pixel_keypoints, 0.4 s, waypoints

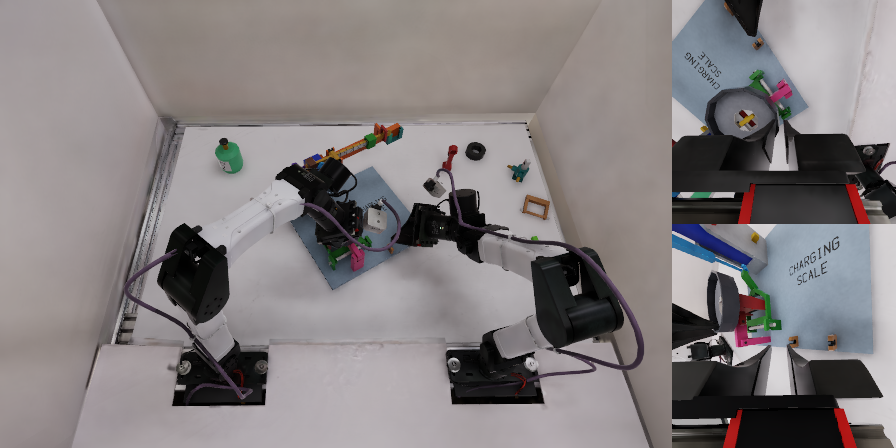R 156 32 984, -73 -10 67, 67 6 74, 23. L 10 40 921, 50 47 73, -7 86 -50, 15. Camera 950, -1 -50 -87

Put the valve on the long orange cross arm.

R606530499557519499567520499 L466476465496526467497502471
